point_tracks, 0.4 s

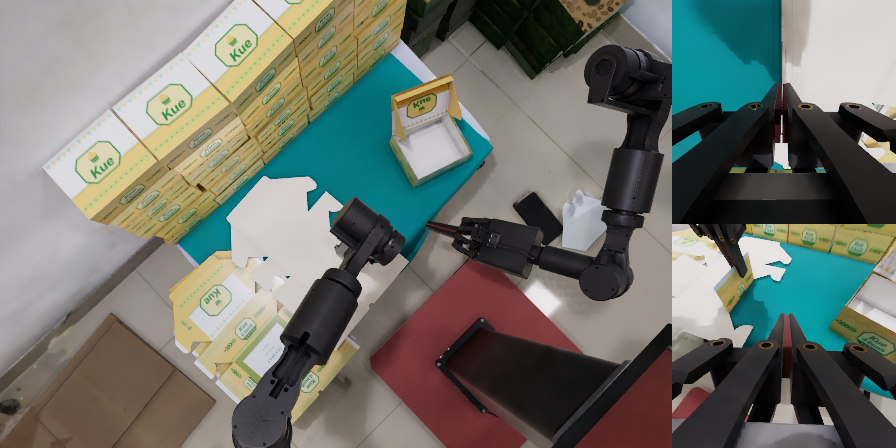R 213 6 1109, -73 -23 64, 40 -91 12, 0. L 19 34 1148, -18 -1 98, -65 75 -11, 1. Camera 1204, 0 -13 -99
0: (485.9, 241.0, 1.032)
1: (433.0, 231.2, 1.108)
2: (436.5, 222.7, 1.110)
10: (356.1, 241.6, 1.030)
11: (341.3, 242.9, 1.147)
12: (347.4, 235.8, 1.149)

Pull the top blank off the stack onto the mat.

0: (481.6, 247.9, 1.029)
1: (429.1, 238.2, 1.106)
2: (432.5, 229.7, 1.109)
10: (356.1, 241.6, 1.030)
11: (341.5, 242.7, 1.147)
12: (347.3, 236.0, 1.149)
